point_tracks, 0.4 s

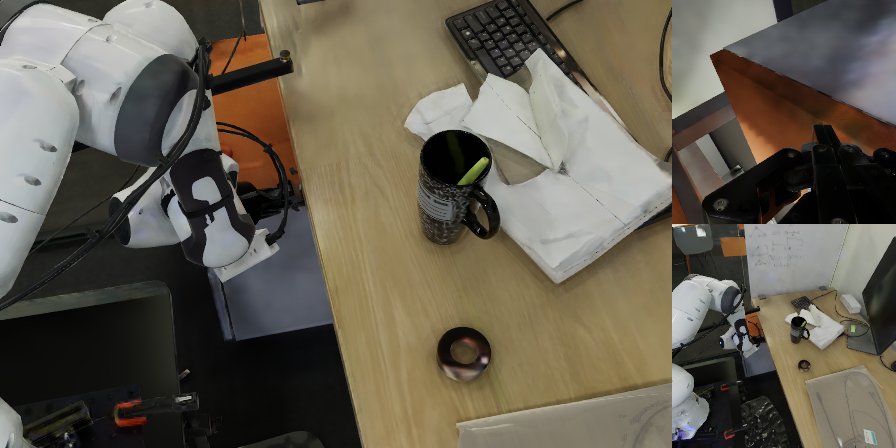R -55 -43 1434, 71 -11 69, -63 35 70, 3. Camera 1011, 0 -53 -84
0: (244.9, 204.8, 1.350)
1: (306.8, 195.4, 1.426)
2: (298.3, 200.5, 1.442)

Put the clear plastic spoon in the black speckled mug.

0: (218.3, 183.6, 1.268)
1: (283.9, 181.8, 1.347)
2: (276.5, 188.8, 1.359)
